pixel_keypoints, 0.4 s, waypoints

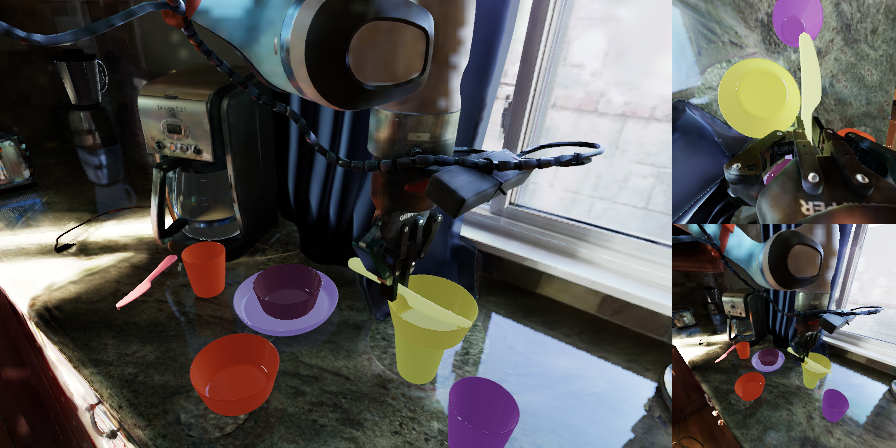R 71 76 505, -3 89 45, -73 29 -62, 16. Camera 481, 1 -88 -47

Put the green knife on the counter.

R512542457517668449501673483
